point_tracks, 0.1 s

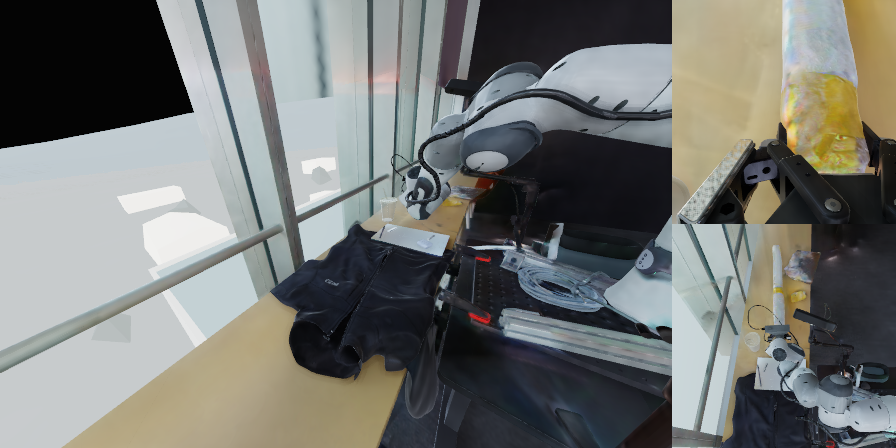R 461 -82 1045, 42 36 83, 86 14 -49, 59. Camera 467, -8 -91 -42
0: (419.1, 198.7, 0.945)
1: (412.7, 208.2, 1.064)
2: (428.3, 209.7, 1.025)

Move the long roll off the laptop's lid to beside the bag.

0: (420.3, 198.4, 0.968)
1: (417.4, 208.0, 1.078)
2: (425.1, 208.8, 1.059)
